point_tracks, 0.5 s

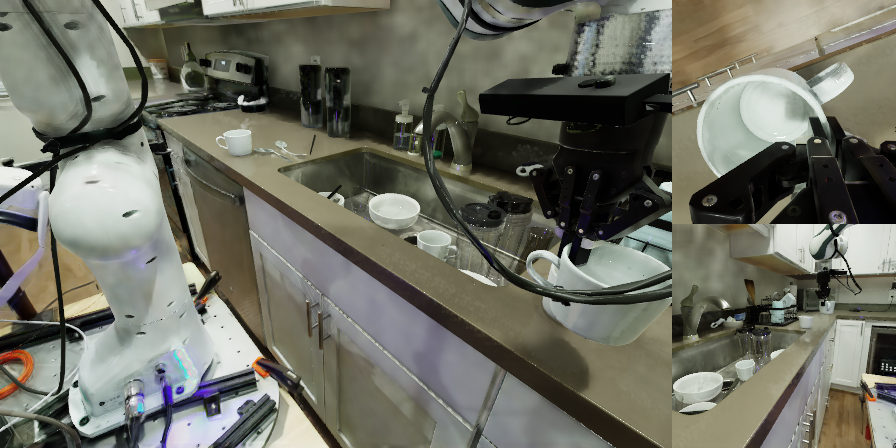R 257 32 350, 5 92 39, -30 -36 88, 8. Camera 349, 0 -87 -50
0: (604.8, 139.7, 0.304)
1: (586.8, 259.0, 0.338)
2: (562.4, 247.8, 0.362)

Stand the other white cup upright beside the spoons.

0: (555.1, 122.4, 0.333)
1: (539.5, 232.7, 0.370)
2: (525.9, 226.1, 0.389)
